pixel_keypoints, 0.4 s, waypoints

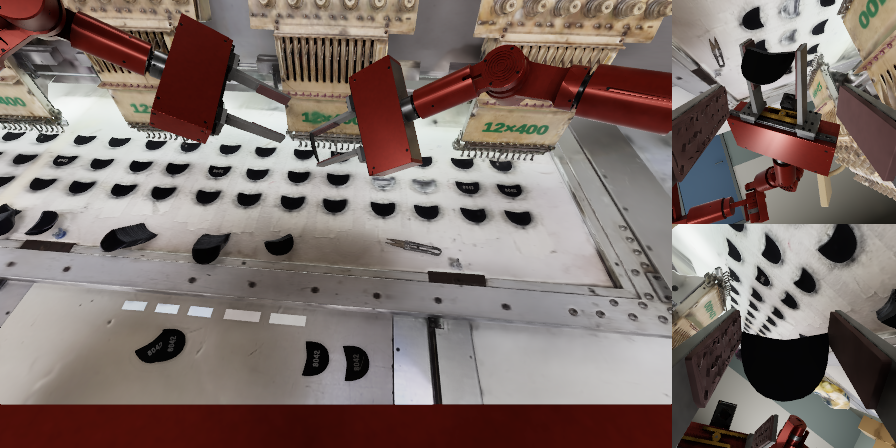R -26 -139 581, -78 19 59, 21 98 -4, 52. L -93 -175 523, 84 23 49, 8 -95 32, 67. Base. Head 0 52. Camera 534, 0 -62 -78

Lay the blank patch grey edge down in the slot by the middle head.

R535365559484387568502430591 L367291500447308500440375500 E500499
